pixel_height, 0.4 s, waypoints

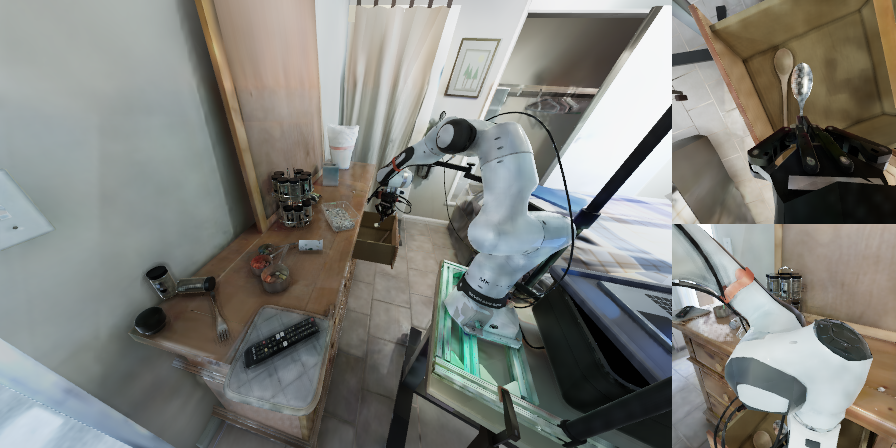R 309 610 1026, -11 98 -16, -82 0 57, 6. Camera 801, 2 54 84, 100 -4 0

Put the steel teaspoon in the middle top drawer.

R379229115503501498494
